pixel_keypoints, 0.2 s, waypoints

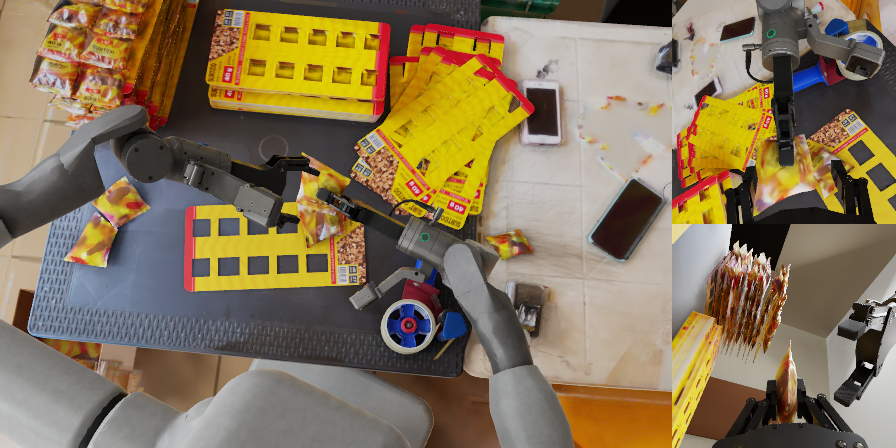R -17 -47 999, -88 -46 14, -19 8 -98, 16. L -51 -43 943, 76 20 62, -39 90 20, 71. Camera 1142, 0 -26 -96

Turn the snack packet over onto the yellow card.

R556509498490459494486461499 L398428500454500500479414500
